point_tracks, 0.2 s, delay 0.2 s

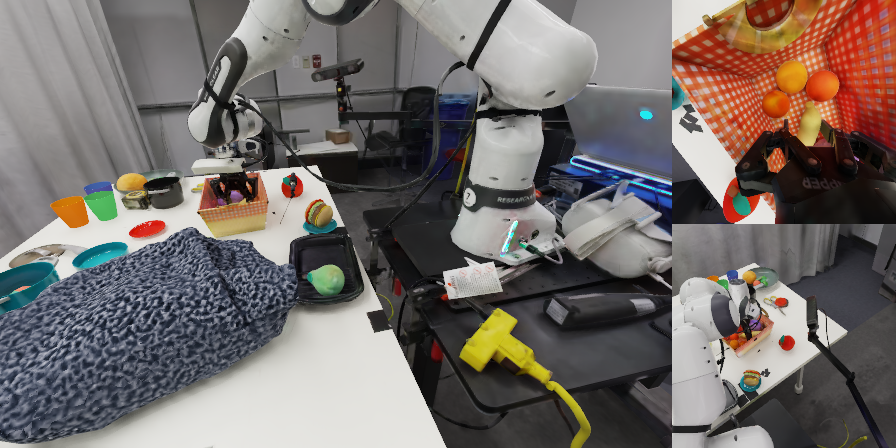R -299 -51 921, 6 87 48, -99 1 10, 58. Camera 418, -3 -88 -48
0: (231.7, 170.9, 0.863)
1: (252.5, 207.5, 0.917)
2: (228.4, 207.9, 0.925)

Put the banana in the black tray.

0: (230.1, 172.9, 0.872)
1: (250.0, 209.3, 0.927)
2: (226.2, 209.2, 0.934)
